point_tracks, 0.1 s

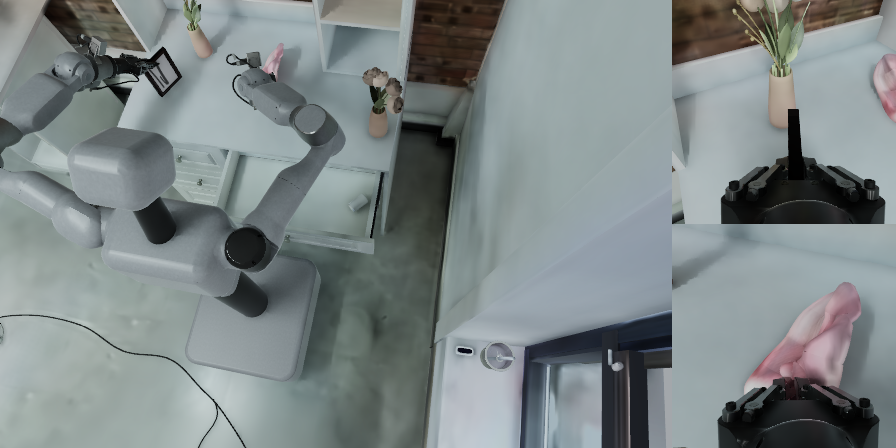R -256 -526 1667, -4 -35 94, 99 -16 -2, 10. L -618 -551 1574, 50 -34 80, 79 55 -26, 13. Camera 1764, -7 -34 -94
0: (261.7, 80.9, 1.555)
1: (261.4, 79.8, 1.667)
2: (269.6, 78.4, 1.667)
10: (125.4, 65.4, 1.478)
11: (158.9, 65.3, 1.569)
12: (152.3, 60.9, 1.578)

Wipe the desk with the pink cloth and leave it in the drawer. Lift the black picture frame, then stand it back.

0: (247.9, 76.9, 1.566)
1: (248.1, 76.7, 1.678)
2: (253.4, 75.4, 1.679)
10: (125.4, 65.4, 1.478)
11: (157.6, 64.4, 1.571)
12: (153.6, 61.7, 1.576)
